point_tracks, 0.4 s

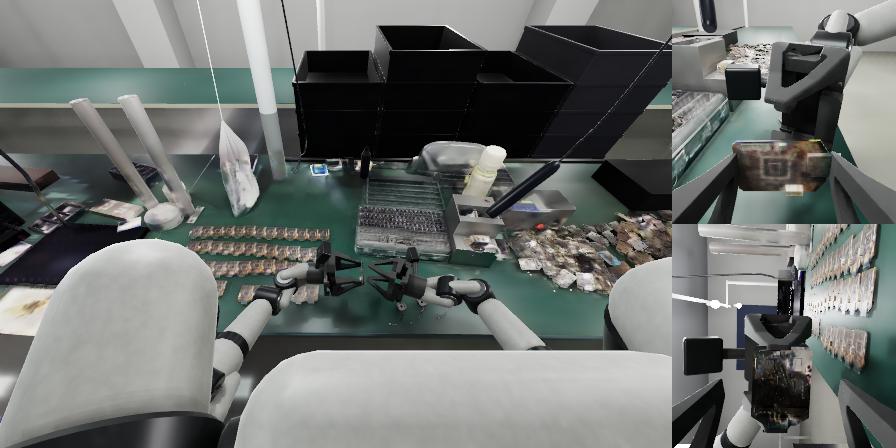R 95 130 671, -93 -25 27, 3 67 74, 69. L 60 130 668, 100 1 0, 0 71 -70, 54. Base. Camera 694, 0 -69 -72
0: (418.1, 287.4, 0.639)
1: (373.2, 263.6, 0.639)
2: (370.9, 281.4, 0.704)
10: (313.4, 273.1, 0.668)
11: (359.8, 285.8, 0.642)
12: (358.1, 261.8, 0.694)
base: (0.000, 0.000, 0.000)

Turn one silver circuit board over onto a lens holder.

0: (412.8, 287.9, 0.638)
1: (368.5, 262.5, 0.639)
2: (366.2, 281.1, 0.705)
10: (312.5, 270.3, 0.668)
11: (358.8, 281.4, 0.645)
12: (357.5, 260.8, 0.689)
